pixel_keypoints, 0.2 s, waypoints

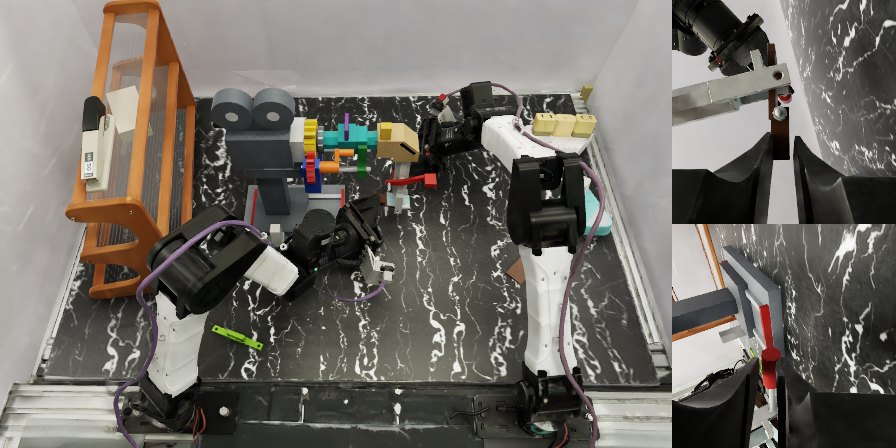R 135 -123 1064, -84 13 53, 52 52 68, 13. L 78 -39 1000, 80 -39 44, -20 53 83, 13. Camera 921, -4 -52 -85

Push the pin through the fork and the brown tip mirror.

R618398500561412503566421495 L490507500538475495540467505
